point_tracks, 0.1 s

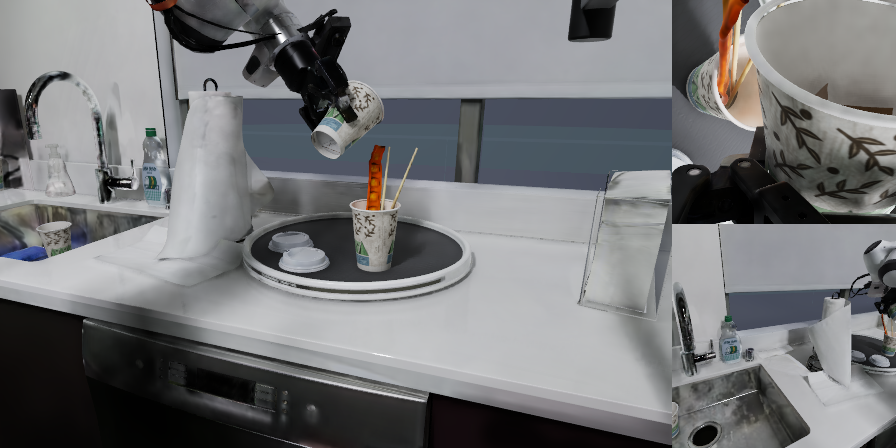R 14 -155 744, 54 83 -15, 28 -35 -90, 69. Camera 310, 0 -96 -27
0: (306.1, 75.8, 0.762)
1: (337.0, 144.9, 0.783)
2: (352.7, 116.5, 0.704)

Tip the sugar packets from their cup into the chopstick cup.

0: (303.5, 90.9, 0.729)
1: (346.9, 155.0, 0.737)
2: (359.9, 123.7, 0.670)
